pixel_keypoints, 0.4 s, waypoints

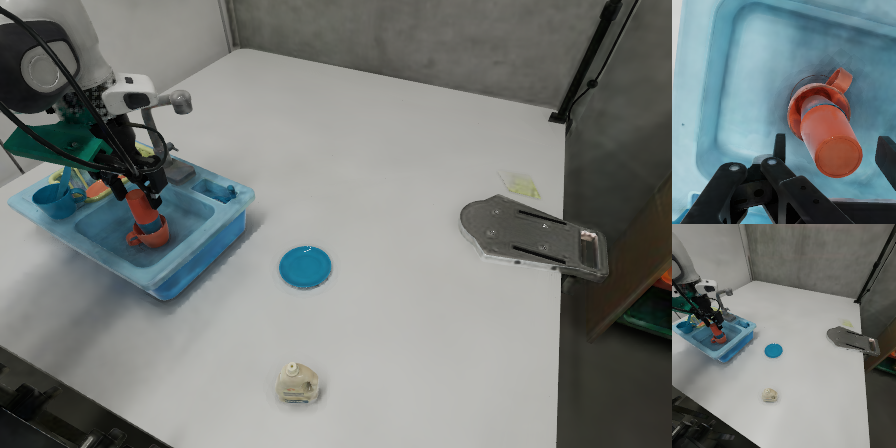R -342 -42 650, 0 70 71, -96 -21 21, 68. Camera 568, 1 -70 -71

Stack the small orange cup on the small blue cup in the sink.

R260325430321436435266418443
